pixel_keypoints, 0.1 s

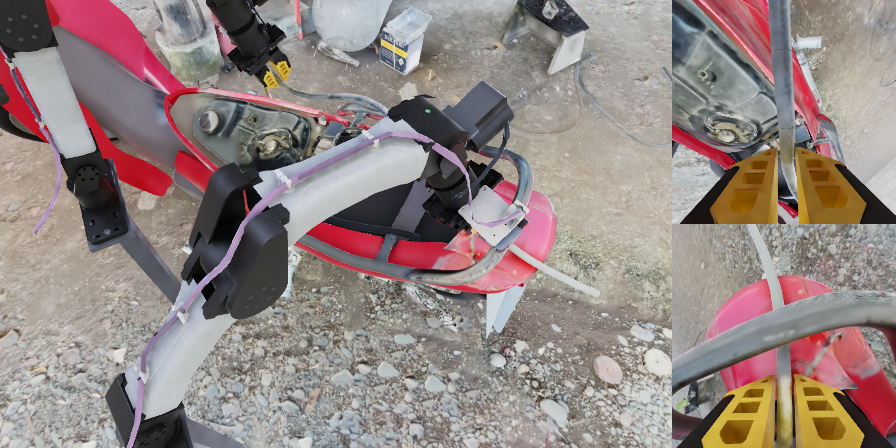R 225 -7 655, 56 46 68, -70 71 9, 11. L -114 -284 825, 36 42 83, 77 -64 -1, 11. Camera 1292, 0 -53 -85

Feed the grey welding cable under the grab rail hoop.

R615430498649485498639499497 L410211501447279501439289501
